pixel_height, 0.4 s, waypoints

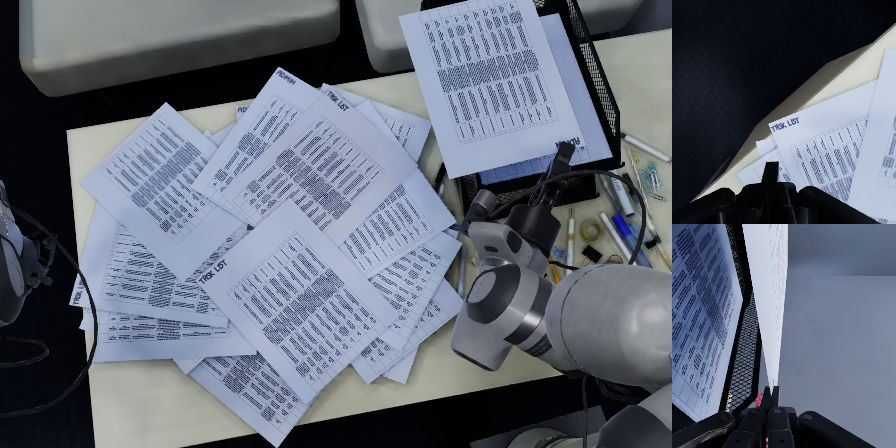R 346 1033 413, 44 1 90, -1 -100 1, 2. L -443 1088 230, 0 100 0, 51 0 86, 0. Camera 1261, 0 96 28, 100 0 0

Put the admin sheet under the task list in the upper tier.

R600143223497503500499 L043278174500500500501
